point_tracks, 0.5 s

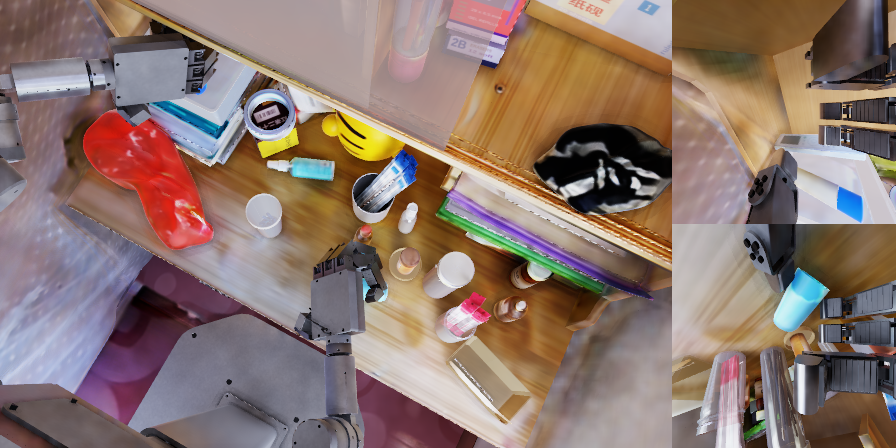R 49 118 1066, 54 7 84, -26 96 9, 44, tips -61 -65 138, -69 -115 136, -45 -132 134, -6 -90 64. L -275 -292 920, -40 -63 67, 88 -46 9, 41, tips -57 84 127, -62 130 122, -40 156 128, -11 105 33. Camera 1093, 0 -26 -97
0: (326.7, 289.2, 0.965)
1: (366.9, 271.1, 1.064)
2: (357.7, 303.8, 1.069)
3: (-0.061, -0.065, 0.138)
4: (-0.069, -0.115, 0.136)
5: (-0.045, -0.132, 0.134)
6: (-0.006, -0.090, 0.064)
10: (180.0, 75.7, 0.840)
11: (181.3, 33.3, 0.923)
12: (146.3, 49.7, 0.917)
13: (-0.057, 0.084, 0.127)
14: (-0.062, 0.130, 0.122)
15: (-0.040, 0.156, 0.128)
16: (-0.011, 0.105, 0.033)

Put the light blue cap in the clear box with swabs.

0: (327.2, 289.1, 0.969)
1: (367.4, 270.4, 1.067)
2: (357.8, 304.4, 1.073)
4: (-0.069, -0.114, 0.135)
10: (180.0, 75.7, 0.840)
11: (182.0, 32.9, 0.923)
12: (145.6, 50.0, 0.917)
13: (-0.057, 0.085, 0.126)
16: (-0.011, 0.105, 0.032)
